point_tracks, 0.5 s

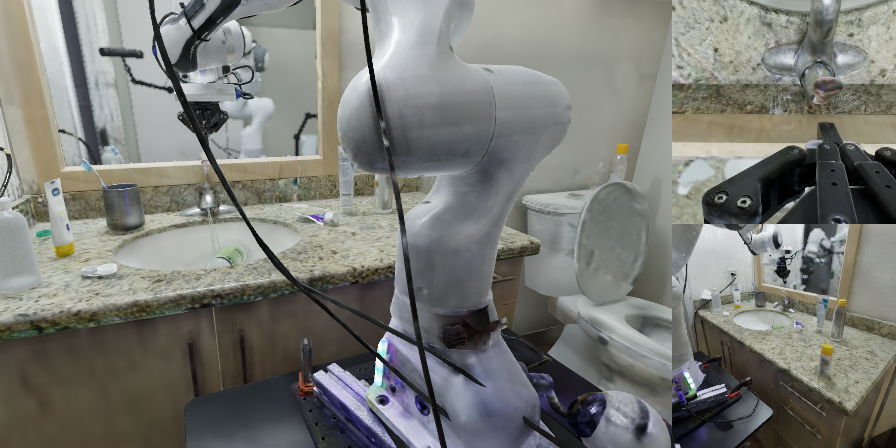R -349 -220 1025, -10 80 59, -95 10 -30, 0. Camera 306, 0 -95 -30
0: (201.6, 97.7, 0.954)
1: (210.3, 142.1, 1.028)
2: (202.3, 142.3, 1.022)

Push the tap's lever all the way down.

0: (200.3, 115.1, 0.965)
1: (208.6, 157.7, 1.039)
2: (200.9, 158.0, 1.032)
